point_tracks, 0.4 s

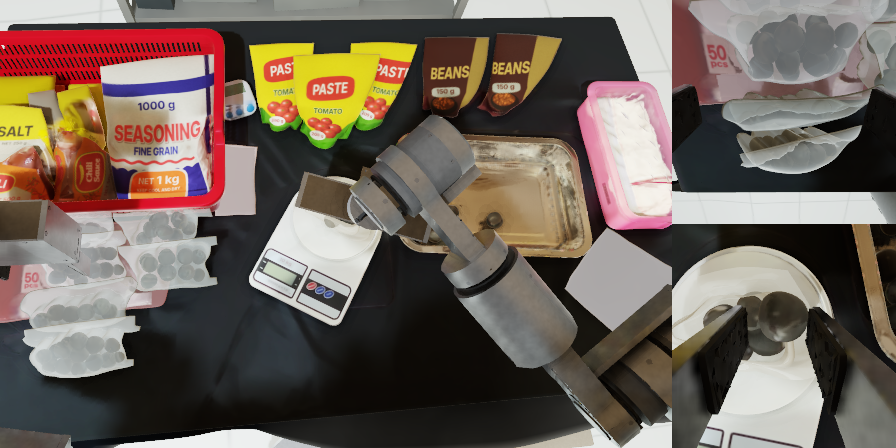R 34 -23 757, -1 -2 100, 96 27 2, 33. L -383 57 641, -7 33 94, 99 -5 10, 94. Camera 784, 8 -34 -94
0: (363.0, 208.0, 0.637)
1: (341.3, 204.2, 0.756)
2: (374.2, 213.4, 0.757)
10: (-10.8, 239.5, 0.529)
11: (88.7, 265.1, 0.647)
12: (-2.8, 269.7, 0.636)

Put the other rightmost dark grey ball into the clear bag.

0: (363.9, 204.2, 0.633)
1: (342.1, 200.0, 0.752)
2: (375.4, 209.6, 0.753)
10: (-11.0, 239.8, 0.529)
11: (88.6, 265.2, 0.647)
12: (-2.9, 269.8, 0.636)
